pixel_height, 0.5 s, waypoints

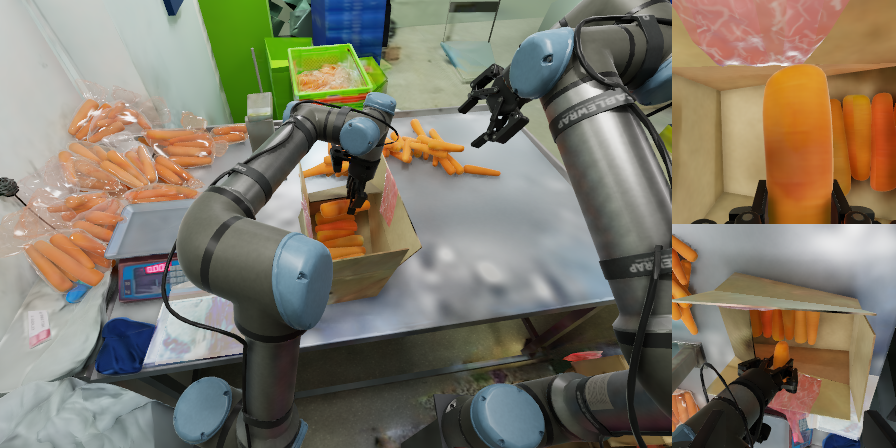R 269 375 570, -45 87 18, 12 26 -96, 88. L 35 675 633, -23 96 -17, -13 14 98, 39. Camera 935, -1 77 64, 100 1 0

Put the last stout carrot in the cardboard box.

R467129560500500500499 L353268069492502513461
